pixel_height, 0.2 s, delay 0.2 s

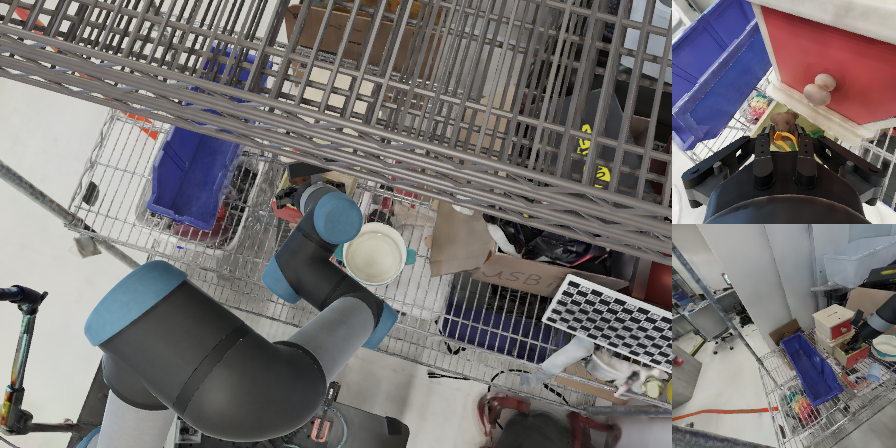R -64 1266 424, -25 85 46, 96 14 24, 34. Camera 1362, 0 96 27, 100 0 0

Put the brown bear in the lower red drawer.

R305189083500500500466
